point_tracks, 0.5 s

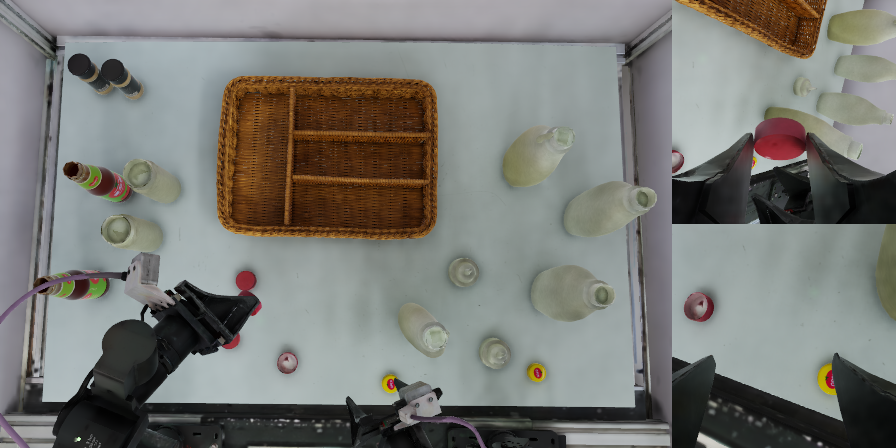R 66 282 881, -40 -70 59, 91 -25 32, 84. L -136 113 754, 50 -58 64, 60 -30 -74, 38. Camera 1008, 0 -11 -99
0: (410.2, 462.8, 0.810)
1: (347.3, 404.4, 0.864)
2: (402.8, 382.3, 0.897)
10: (183.8, 366.8, 0.677)
11: (250.7, 299.3, 0.733)
12: (231.7, 306.9, 0.775)

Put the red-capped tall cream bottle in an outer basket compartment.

0: (435.5, 454.8, 0.852)
1: (384.6, 387.1, 0.892)
2: (444.0, 372.6, 0.903)
10: (182.8, 372.7, 0.644)
11: (243.2, 307.3, 0.728)
12: (229.3, 324.0, 0.755)
